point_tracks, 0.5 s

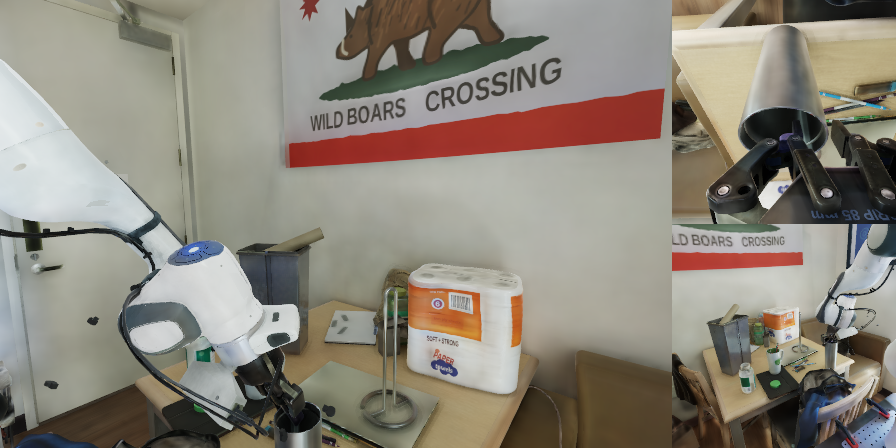R -82 330 582, 31 86 40, -72 -7 69, 35. Camera 569, -2 -99 -11
0: (261.6, 365.0, 0.534)
1: (299.2, 419.7, 0.563)
2: (279.6, 405.1, 0.601)

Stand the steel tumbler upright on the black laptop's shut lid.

0: (259.9, 365.4, 0.533)
1: (291.0, 415.3, 0.574)
2: (284.0, 410.0, 0.588)
